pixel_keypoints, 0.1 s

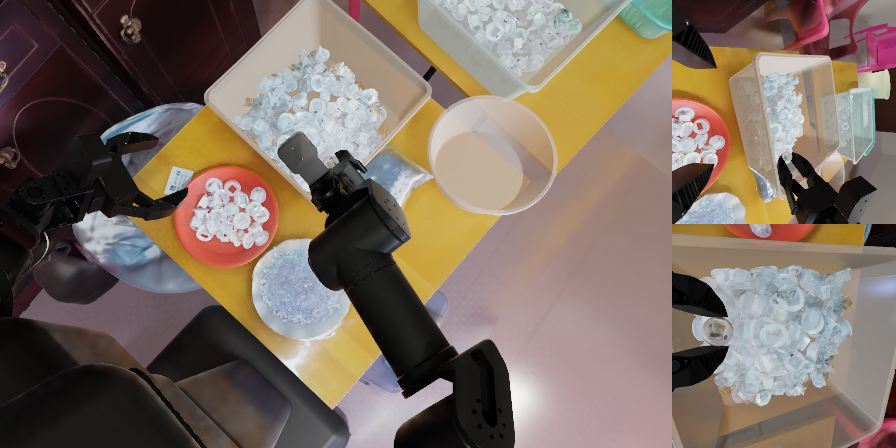R -6 -105 1002, -10 -38 92, 75 -63 -18, 32. L -261 -97 910, 68 -32 66, 53 83 -14, 94. Camera 1071, 0 -18 -98

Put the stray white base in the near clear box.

R504445498488423497505403499
